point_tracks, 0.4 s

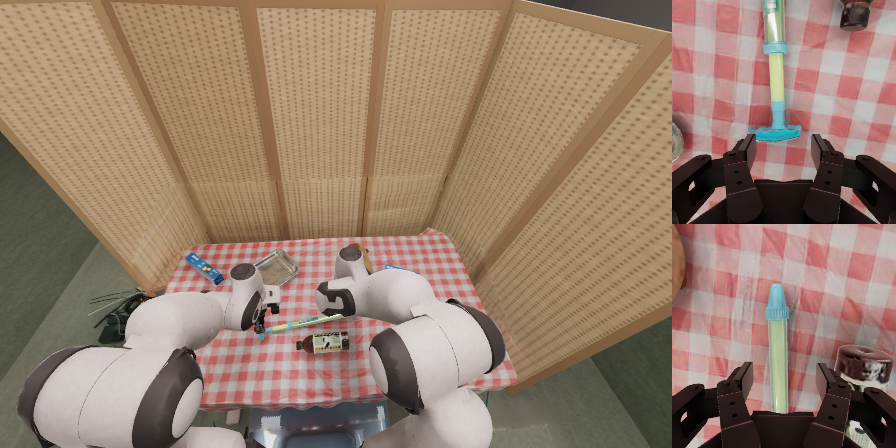R 29 317 1067, -4 70 71, 20 71 -68, 56. L -273 361 1014, -3 69 72, 19 71 -68, 50. Camera 1097, 3 -69 -72
0: (345.7, 289.5, 0.981)
1: (341.5, 297.2, 1.092)
2: (345.8, 315.0, 1.041)
10: (256.1, 306.3, 0.927)
11: (261.9, 331.2, 0.990)
12: (261.8, 313.0, 1.037)

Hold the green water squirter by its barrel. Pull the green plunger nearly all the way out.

0: (342.7, 290.7, 1.002)
1: (339.3, 298.1, 1.114)
2: (343.6, 315.5, 1.062)
10: (259.2, 308.2, 0.946)
11: (265.0, 332.4, 1.009)
12: (264.3, 314.6, 1.056)
